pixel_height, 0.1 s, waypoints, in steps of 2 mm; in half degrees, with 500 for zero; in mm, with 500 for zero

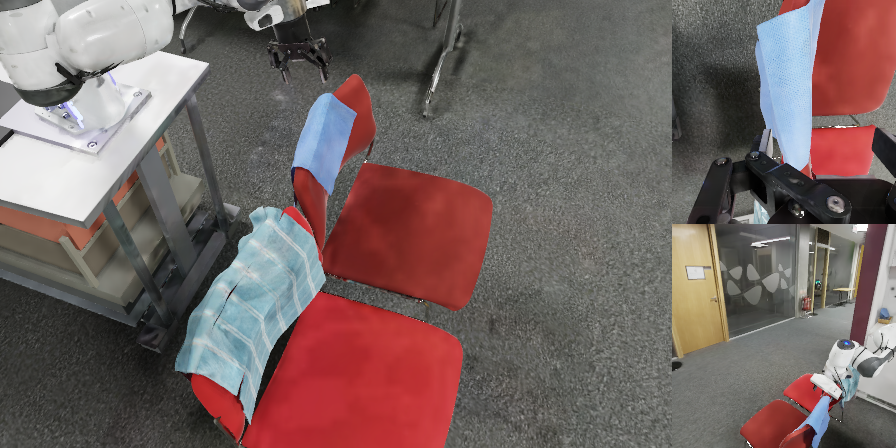R -64 814 1022, 23 96 -16, 92 -26 -28, 88. Camera 1705, 0 80 60, 100 0 0

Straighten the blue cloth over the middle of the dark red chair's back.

R305083447499501503500
